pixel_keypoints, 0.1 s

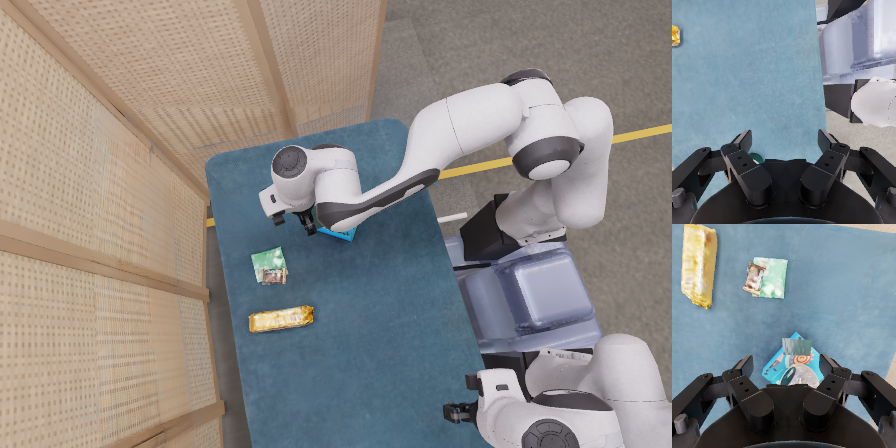R -89 -24 1073, 0 29 96, -39 -88 27, 85. L 294 393 845, 0 28 96, 100 -6 1, 85. Camera 1234, 0 -28 -96

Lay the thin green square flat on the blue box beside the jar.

done
